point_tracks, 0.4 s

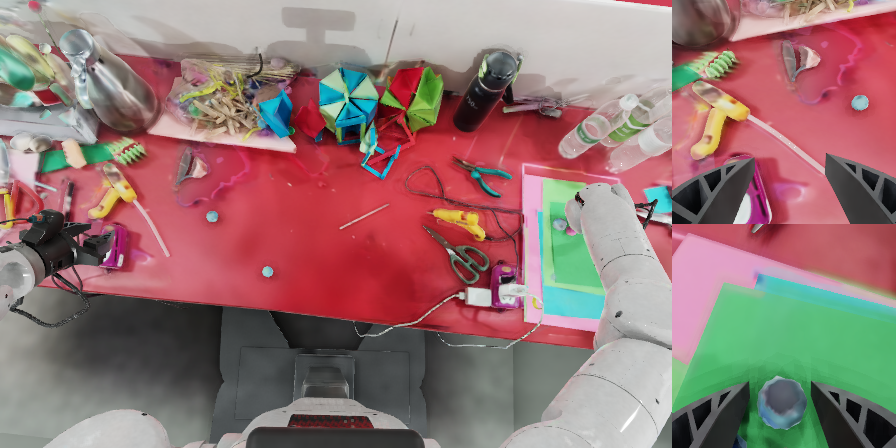R 622 8 1001, 47 14 87, 21 94 -26, 40. L -466 15 786, 15 -31 94, 95 30 -5, 58. Camera 967, 3 -27 -96
0: (589.8, 220.5, 0.896)
1: (581.2, 216.1, 1.009)
2: (590.1, 238.9, 0.993)
10: (47.6, 255.0, 0.673)
11: (116.4, 237.7, 0.784)
12: (79.7, 225.6, 0.788)

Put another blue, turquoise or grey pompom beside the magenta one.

0: (591.2, 220.5, 0.894)
1: (582.6, 215.8, 1.007)
2: (591.5, 239.1, 0.991)
10: (47.7, 255.0, 0.673)
11: (116.5, 237.7, 0.784)
12: (79.6, 225.6, 0.788)
